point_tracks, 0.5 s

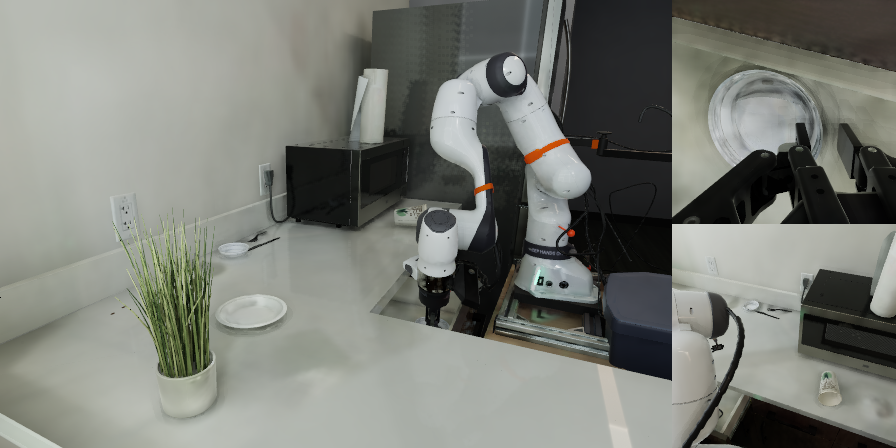R 251 281 1087, 7 84 54, -24 54 -81, 26. Camera 447, 0 -96 -27
0: (434.2, 297.1, 1.023)
1: (432.1, 324.7, 1.106)
2: (431.1, 337.9, 1.068)

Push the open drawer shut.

0: (445.9, 256.4, 0.965)
1: (441.7, 288.3, 1.049)
2: (439.3, 300.6, 1.014)
